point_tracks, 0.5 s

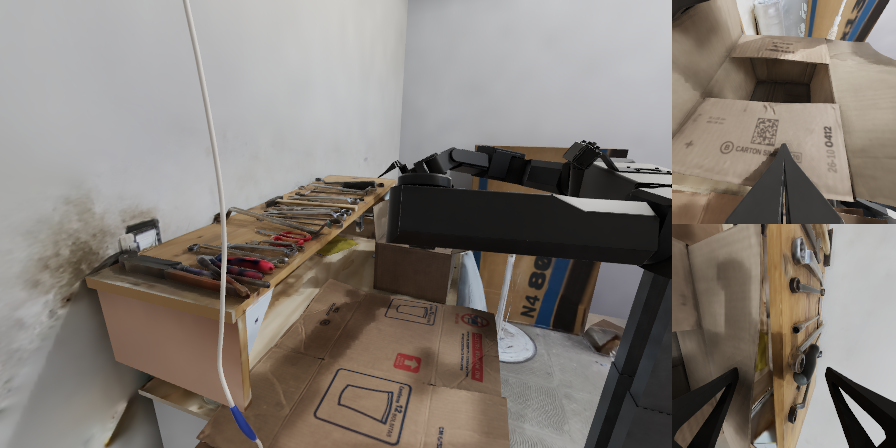R 173 -114 1083, -85 42 30, -47 -88 -9, 99. L 268 54 955, 24 30 92, 96 10 -28, 0. Camera 529, 0 -95 -32
0: (421.5, 173.0, 1.046)
1: (395.9, 205.8, 1.088)
2: (379.8, 174.0, 1.078)
10: (428.5, 231.0, 0.844)
11: (430.9, 242.9, 0.952)
12: (423.9, 242.1, 0.957)

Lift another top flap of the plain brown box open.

0: (424.9, 170.8, 1.039)
1: (401.1, 205.2, 1.081)
2: (383.3, 174.2, 1.082)
10: (429.2, 239.6, 0.842)
11: (431.7, 252.1, 0.948)
12: (424.6, 251.4, 0.954)
